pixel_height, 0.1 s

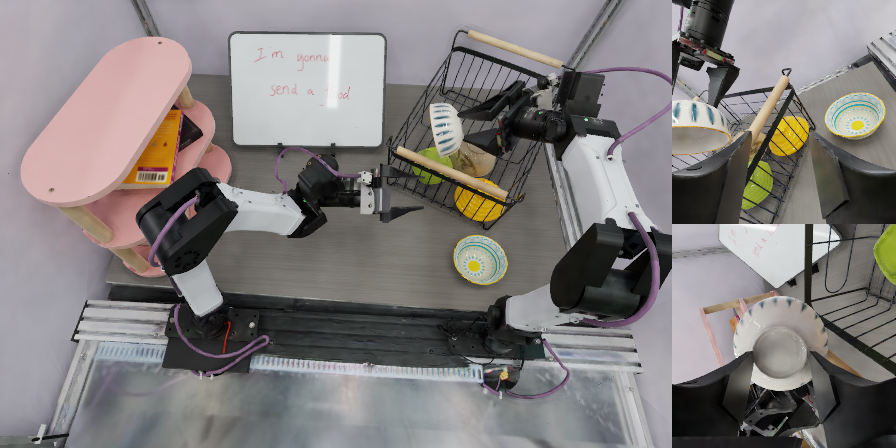R 272 606 544, -62 46 64, 39 88 -26, 54. L 162 646 405, 99 -12 -8, -1 53 -85, 51. Camera 887, 0 89 46, 100 0 0

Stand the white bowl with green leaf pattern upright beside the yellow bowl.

R465118325517488513459 L414180266495494488501
